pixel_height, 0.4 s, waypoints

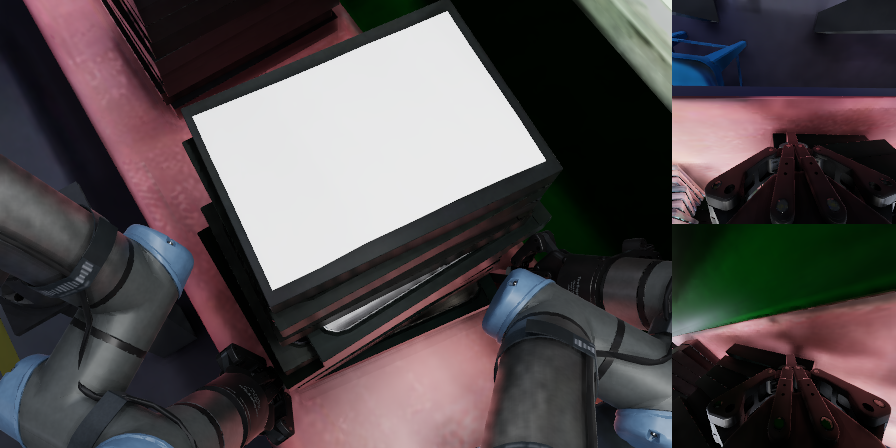R 215 801 199, -54 79 30, 13 43 -90, 0. L -74 801 70, 31 88 36, -59 -12 80, 0. Camera 831, 0 95 32, 100 0 0

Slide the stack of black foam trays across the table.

R500281030499495501500 L288386033499496498501
